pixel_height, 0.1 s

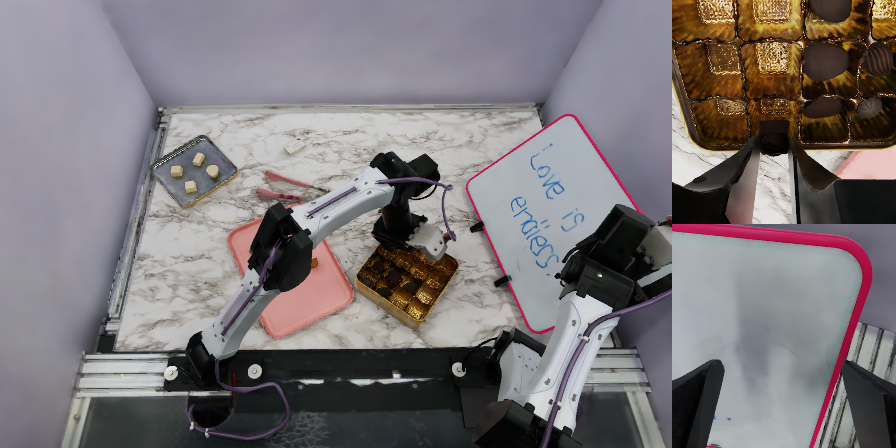R 532 734 319, 82 50 29, 33 0 -94, 88. L 126 864 442, 26 94 -21, -60 -2 -80, 20. Camera 953, 0 87 50, 100 0 0

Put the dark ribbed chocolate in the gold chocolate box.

R621270219 L392245071502500497488
